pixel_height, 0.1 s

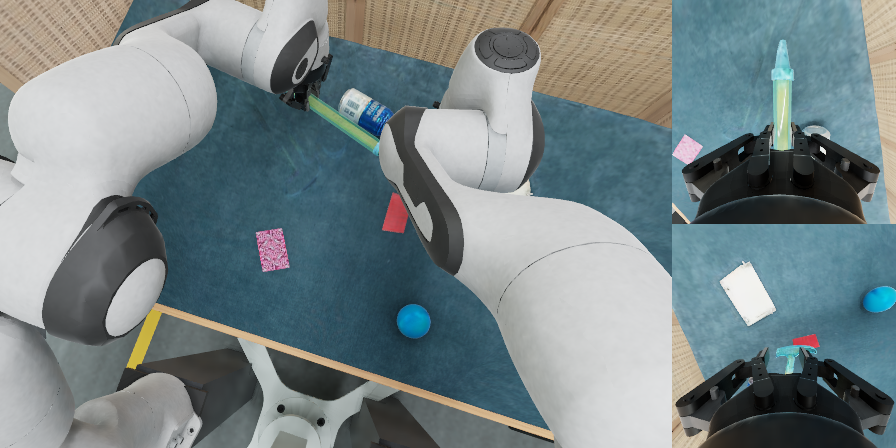R 192 736 288, 3 100 -1, -50 0 -87, 48. L -55 793 454, 0 100 -1, 61 0 79, 23. Camera 905, 0 97 23, 100 0 0

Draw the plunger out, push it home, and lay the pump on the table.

R455186178501498503501 L309103113501511500477
